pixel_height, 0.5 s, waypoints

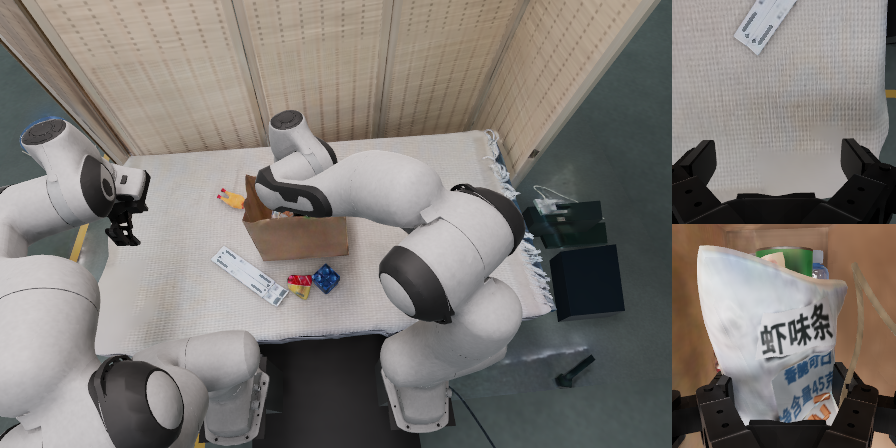R -114 912 549, -1 100 -4, 6 -3 -100, 61. L -481 791 421, 0 100 0, 4 0 -100, 85. Camera 1132, -1 88 47, 100 1 0

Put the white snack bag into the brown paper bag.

R300207196504499499501 L140226341500500501500
